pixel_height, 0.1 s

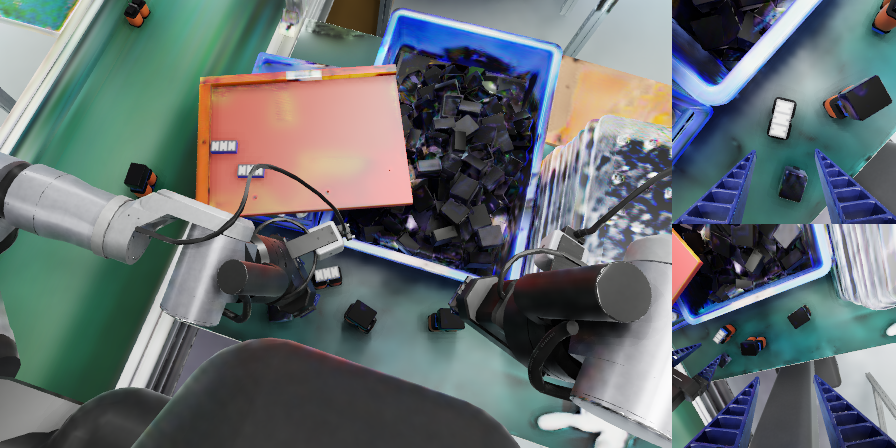R 174 575 64, -8 98 19, 81 18 -56, 57. L -45 745 154, 37 92 14, 44 -4 -90, 60. Camera 835, 0 95 32, 100 0 0

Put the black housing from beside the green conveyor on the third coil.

R476323261500500500501 L307282087496491502501
